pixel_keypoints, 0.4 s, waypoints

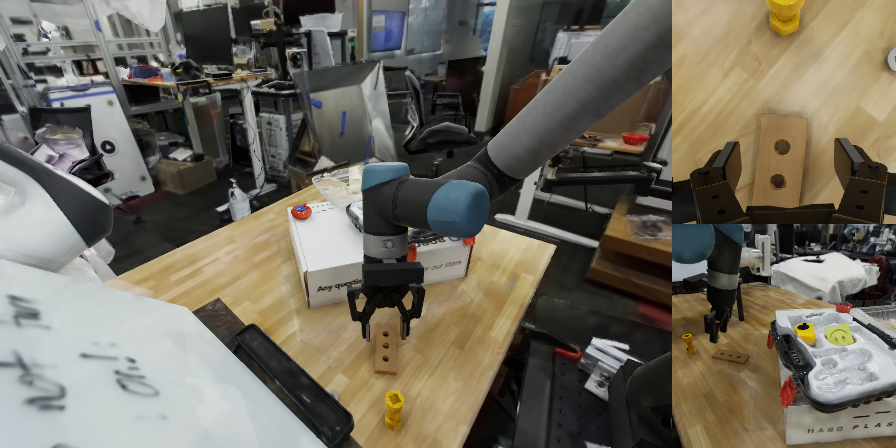R 90 197 594, 4 96 26, -100 4 -1, 56. Camera 559, -4 -86 -50

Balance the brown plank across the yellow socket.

R554570498572646536529642554
